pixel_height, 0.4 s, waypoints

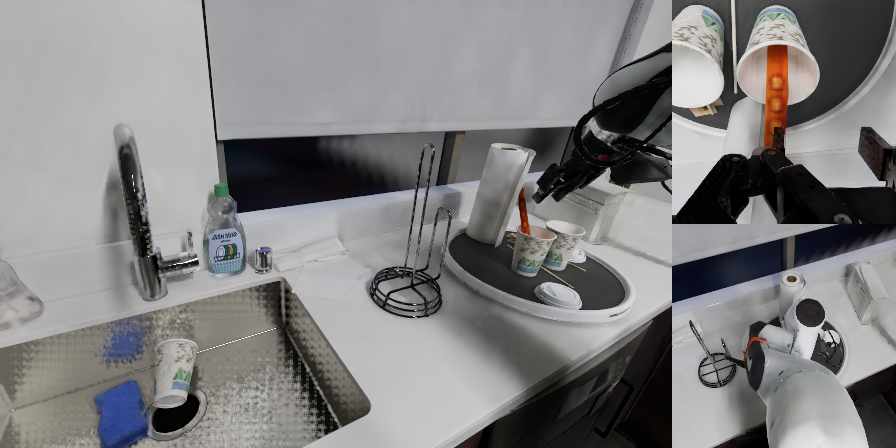R 488 219 697, -18 87 46, -94 -1 -34, 56. Camera 450, 2 40 92, 100 -5 0

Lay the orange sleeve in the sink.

R545196223506506501501
